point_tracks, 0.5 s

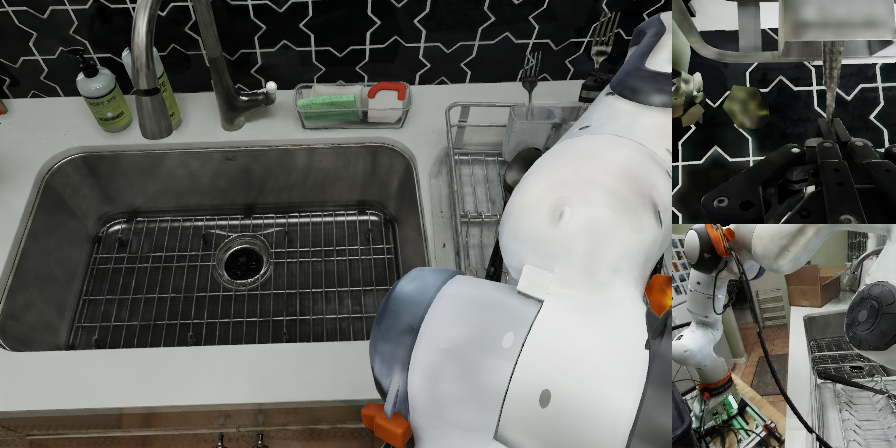R 417 -231 835, -9 -49 87, -100 2 -9, 5. Camera 778, -2 -53 -85
0: (640.1, 101.5, 0.731)
1: (603.2, 80.2, 0.836)
2: (588.4, 80.1, 0.834)

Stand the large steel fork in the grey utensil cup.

0: (637.5, 113.2, 0.739)
1: (601.0, 91.2, 0.844)
2: (589.2, 91.0, 0.843)
